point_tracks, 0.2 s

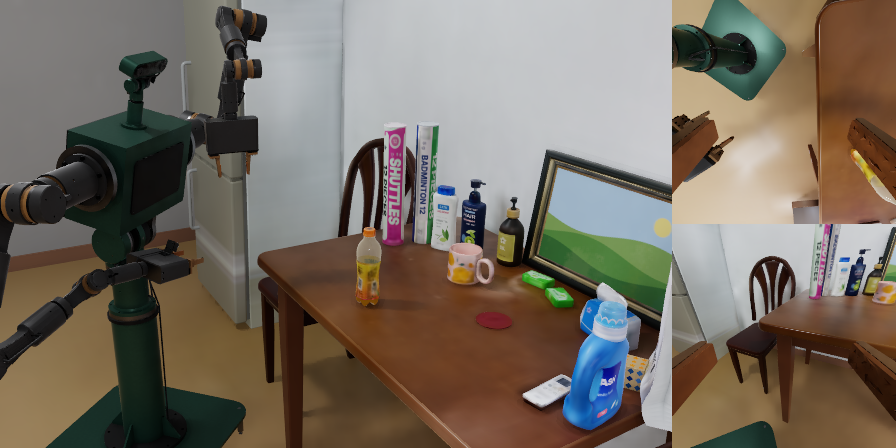R -392 88 1927, 62 -16 77, 78 22 -58, 72. L -285 -147 2009, 0 94 35, 94 -12 32, 72. Base. Head 0 27. Camera 870, 0 -94 -34
0: (152.6, 266.3, 1.835)
1: (177.9, 252.7, 1.954)
2: (200.8, 261.3, 1.900)
10: (231.4, 128.7, 1.967)
11: (249.9, 169.4, 2.024)
12: (217.4, 172.7, 1.995)
base: (0.000, 0.000, 0.000)
head: (0.000, 0.467)

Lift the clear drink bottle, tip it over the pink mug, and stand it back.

0: (152.6, 266.4, 1.835)
1: (177.9, 252.8, 1.954)
2: (200.8, 261.4, 1.900)
base: (0.011, -0.002, 0.002)
head: (0.000, 0.466)
